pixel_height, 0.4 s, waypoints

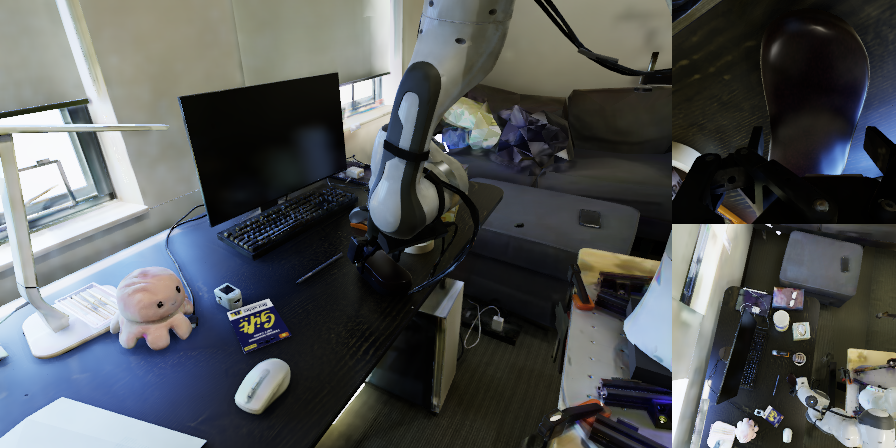R 68 488 742, -10 97 24, -91 1 -42, 87. Camera 521, -3 45 89, 100 6 0

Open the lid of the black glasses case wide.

R381267036499501500501
